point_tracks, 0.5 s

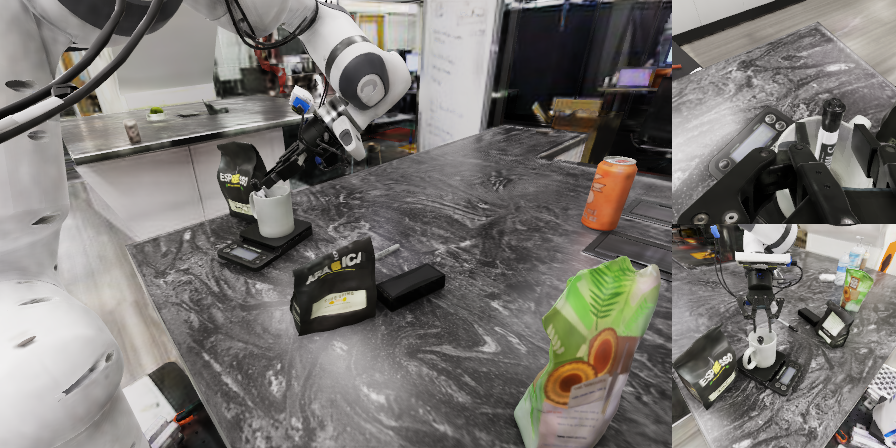R -142 -97 729, -78 58 24, -7 -46 89, 33. Camera 390, -5 -89 -45
0: (312.4, 143.6, 0.700)
1: (268.4, 183.3, 0.705)
2: (271.0, 174.9, 0.752)

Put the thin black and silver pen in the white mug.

0: (370.5, 133.7, 0.688)
1: (340.2, 186.0, 0.677)
2: (329.4, 176.2, 0.731)
